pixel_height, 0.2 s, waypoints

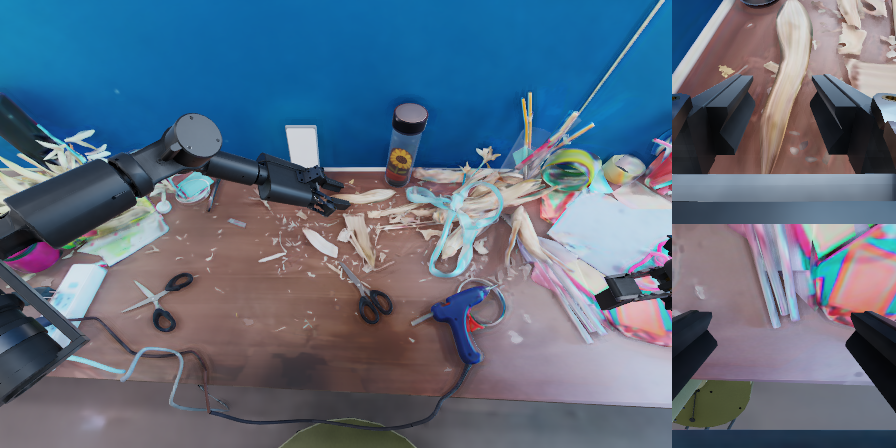R 427 436 137, 0 100 1, 100 0 -1, 78. L -10 515 422, 71 65 27, 26 11 -96, 39. Camera 541, -3 83 55, 100 4 0

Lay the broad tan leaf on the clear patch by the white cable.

R634303106500500500500 L340196024500500500499
